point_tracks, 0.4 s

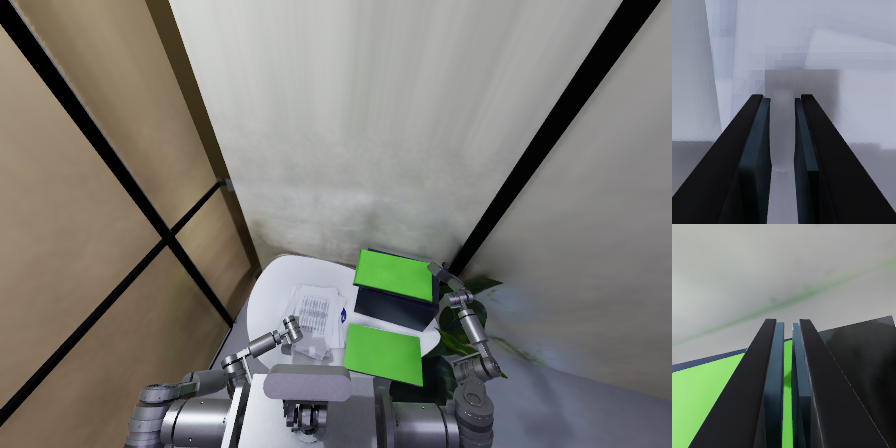R 498 212 1288, -11 -29 95, 82 51 25, 3. L -221 588 1259, -9 67 74, 15 -73 67, 8. Camera 1362, 3 -67 -74
0: (446.3, 277.2, 1.174)
1: (432.3, 264.6, 1.285)
2: (435.5, 266.7, 1.291)
10: (290.6, 334.1, 1.170)
11: (292.2, 339.4, 1.268)
12: (290.7, 345.4, 1.249)

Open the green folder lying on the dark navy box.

0: (446.6, 276.6, 1.172)
1: (432.7, 264.2, 1.283)
2: (435.6, 266.1, 1.288)
10: (290.6, 334.1, 1.170)
11: (292.0, 340.3, 1.265)
12: (291.0, 344.5, 1.252)
